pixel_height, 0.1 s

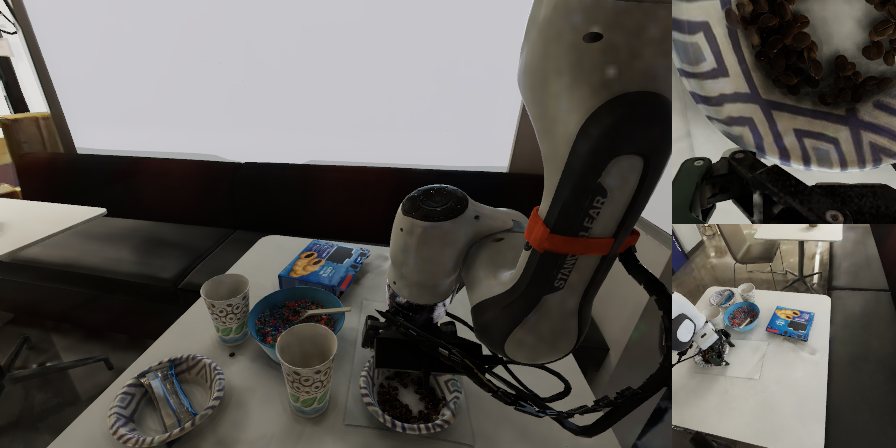R 118 456 428, 3 96 27, -99 0 11, 88. Camera 461, 0 41 91, 100 1 0

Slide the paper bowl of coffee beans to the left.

R412370016501504500500
